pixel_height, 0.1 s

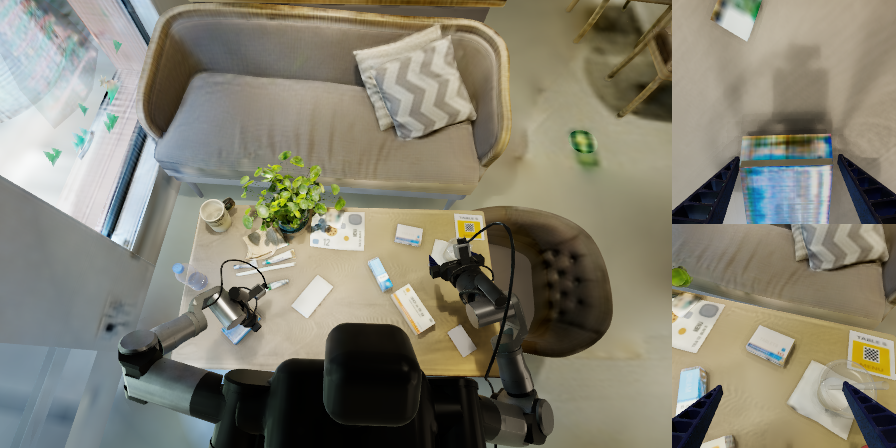R 361 1113 357, -19 60 78, 97 -2 25, 103. L -309 1331 190, 8 99 8, 74 -1 -67, 86. Camera 1355, 0 92 38, 100 0 0

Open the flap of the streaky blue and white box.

L251314024488500512501
